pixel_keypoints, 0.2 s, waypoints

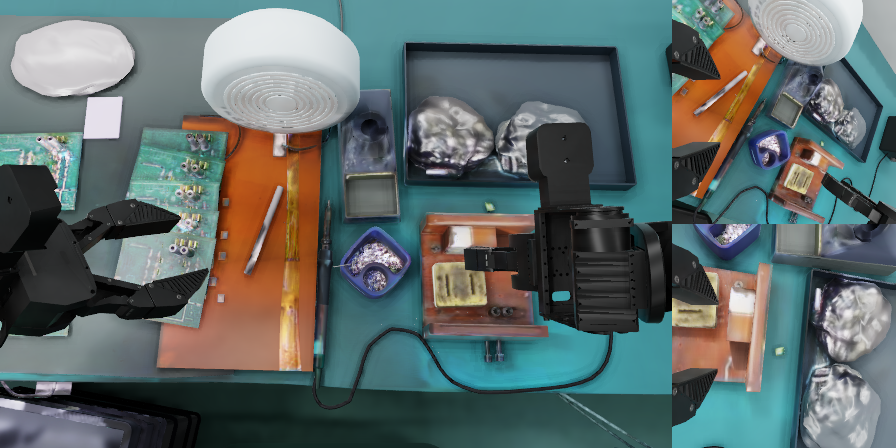R 210 39 681, -3 3 100, 100 -6 3, 61. L -158 27 565, 57 -11 81, 51 83 -25, 60. Camera 753, 1 -28 -96

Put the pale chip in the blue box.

R709548497638547498699540498 L236570500364586501332495499
